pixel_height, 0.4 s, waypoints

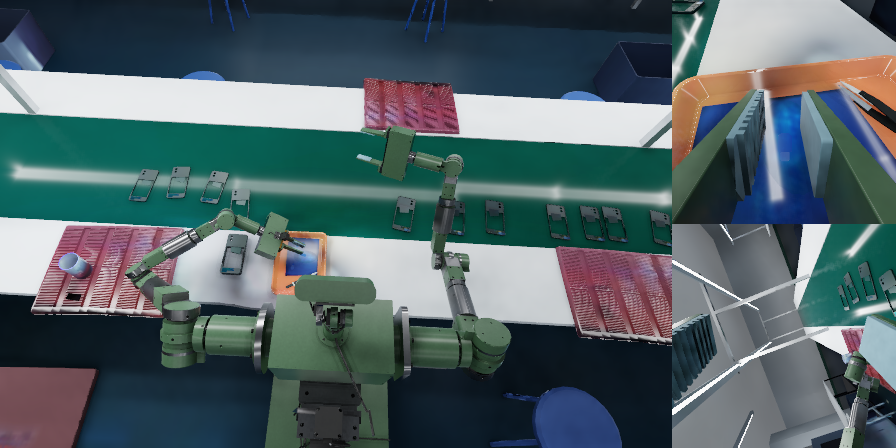R 106 862 788, -92 8 39, -7 93 -35, 86. L -102 1192 581, 86 47 -19, -22 0 -98, 21. Camera 1247, 2 87 50, 100 -2 0

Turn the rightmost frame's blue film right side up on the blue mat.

R362145384500500500500 L301253018500500500501
